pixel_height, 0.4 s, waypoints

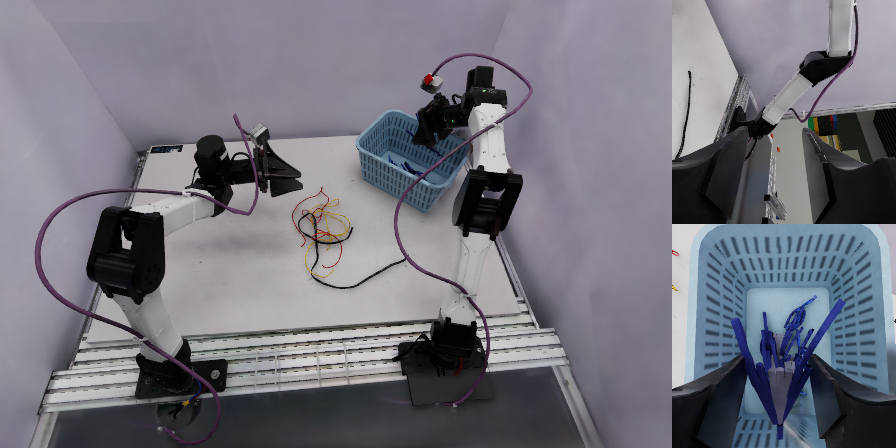R 227 652 753, -66 56 51, 62 2 78, 51. L -101 602 545, 99 1 16, 4 -98 -18, 49. Camera 864, -1 82 57, 100 1 0

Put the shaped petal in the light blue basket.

R408159110481498475494 L297179259499500500501
